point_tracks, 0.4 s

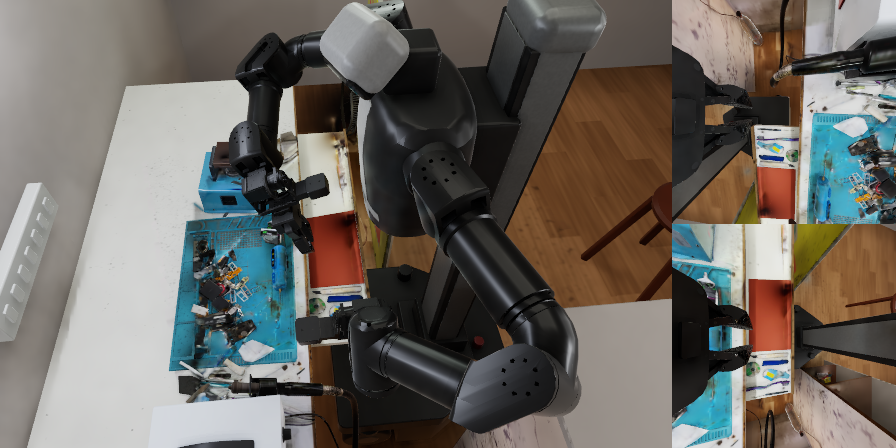R -65 53 1247, 37 54 75, 9 78 -61, 29. L 52 273 1082, -1 44 90, -10 -90 43, 21. Camera 1107, 0 -61 -79
0: (290.0, 218.6, 1.157)
1: (310.2, 236.8, 1.262)
2: (311.4, 252.4, 1.232)
10: (362.6, 334.3, 0.974)
11: (358.2, 337.6, 1.091)
12: (360.4, 356.4, 1.073)

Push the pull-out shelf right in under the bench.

0: (287.8, 215.6, 1.159)
1: (308.2, 233.8, 1.264)
2: (309.3, 249.5, 1.234)
10: (362.6, 334.3, 0.974)
11: (358.3, 337.7, 1.090)
12: (360.5, 356.3, 1.073)
